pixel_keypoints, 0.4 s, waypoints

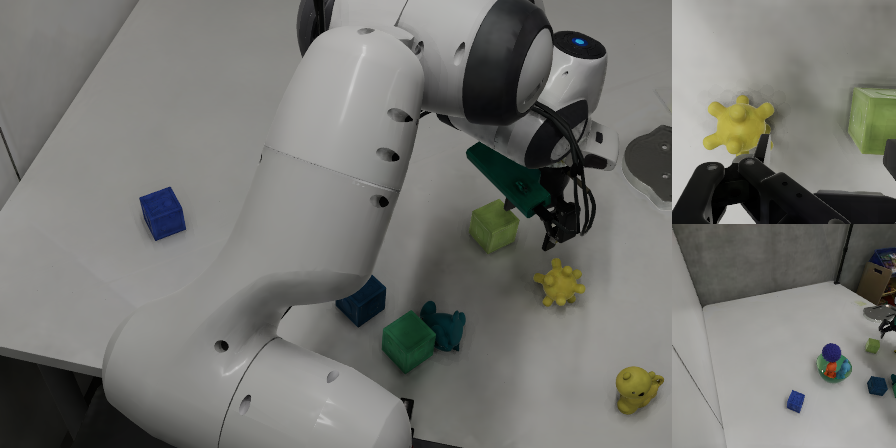R 290 7 1347, -2 67 75, -51 -65 57, 88. Camera 1115, 0 -65 -76

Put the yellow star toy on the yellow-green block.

R735480457743601460695526461
